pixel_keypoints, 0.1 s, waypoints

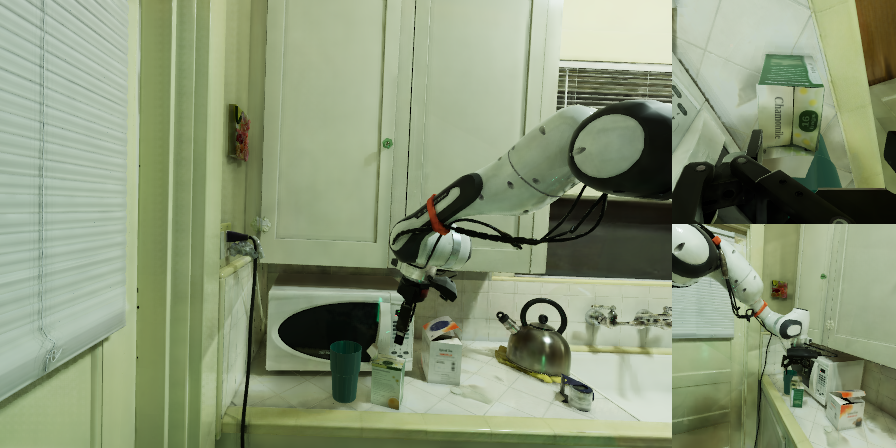R 169 297 850, -22 97 11, -34 3 -94, 88. Camera 511, 4 -100 -4

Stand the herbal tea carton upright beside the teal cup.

R592597432583656434578679426
